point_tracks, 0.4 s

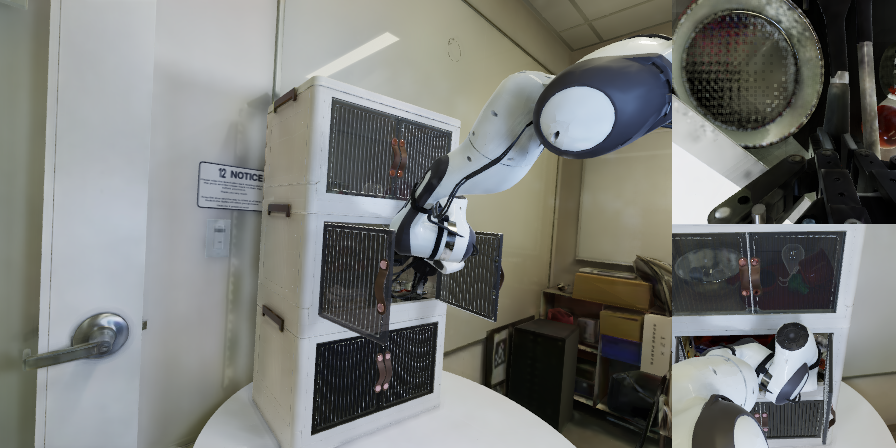R 222 218 935, -15 86 50, 26 -45 85, 10. Camera 536, 6 -100 -3
0: (424.8, 266.5, 0.876)
1: (412.8, 302.8, 0.923)
2: (413.4, 296.1, 0.948)

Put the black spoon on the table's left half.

0: (422.8, 264.0, 0.869)
1: (411.4, 297.3, 0.929)
2: (411.9, 292.4, 0.945)
